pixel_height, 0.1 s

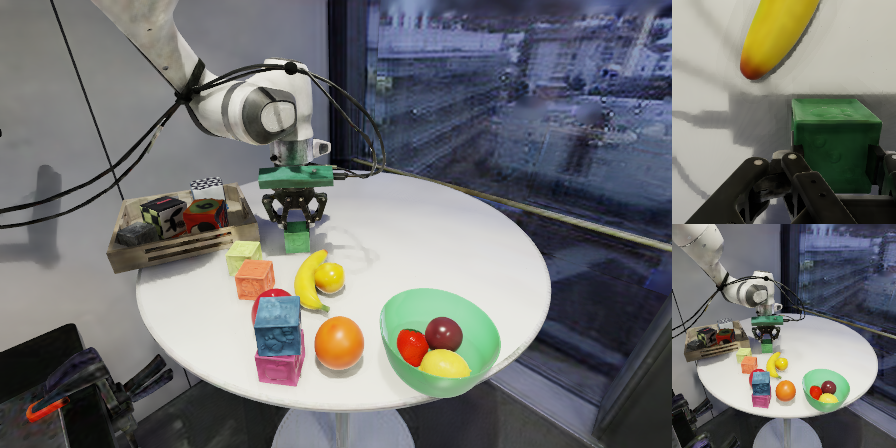R -90 361 616, -1 100 -1, -100 -1 -9, 45. Camera 400, 0 48 88, 100 1 0

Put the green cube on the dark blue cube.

R295220074501500500459
